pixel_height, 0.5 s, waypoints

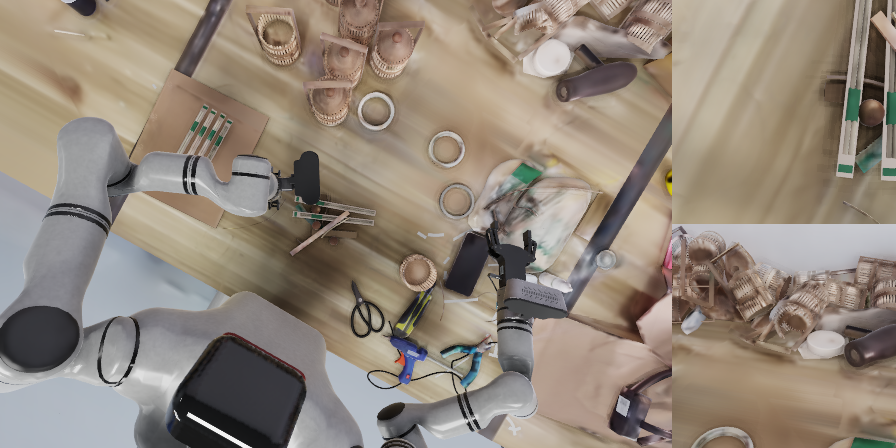R 371 764 -62, 23 58 78, 96 -1 -27, 66. L -142 873 30, -5 100 0, -5 -1 -100, 23. Camera 961, 0 100 -6, 100 0 0

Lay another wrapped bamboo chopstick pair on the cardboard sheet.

L286197095501516502501
